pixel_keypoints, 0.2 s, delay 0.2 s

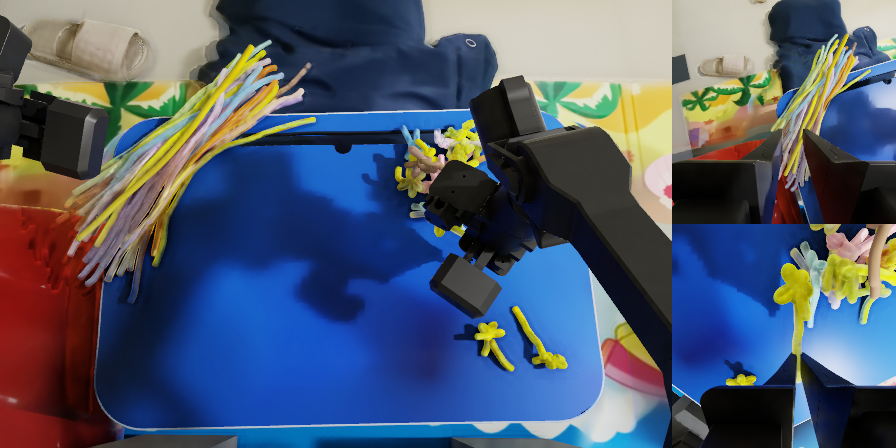R 173 26 673, 1 27 96, 59 -78 22, 2. L -281 -102 574, 14 -17 98, 96 26 -9, 18. Camera 716, -1 -27 -96

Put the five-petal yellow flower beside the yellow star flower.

R787607499734638501744623498 L131346500235354499196338500
